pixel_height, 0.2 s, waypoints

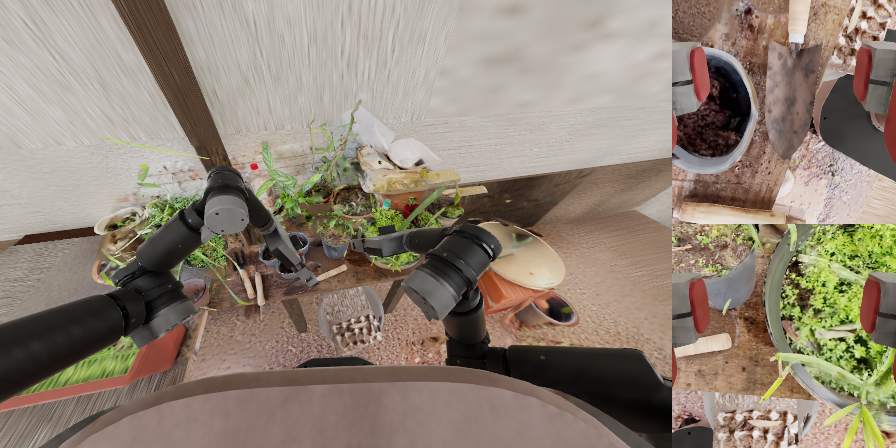R 124 526 413, -15 77 62, 97 1 23, 106. L -110 606 349, 23 97 12, 48 -1 -88, 106. Base. Camera 703, 0 73 68, 100 0 0

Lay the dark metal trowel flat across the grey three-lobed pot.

R371241176 L305268097500500500499 B501494488
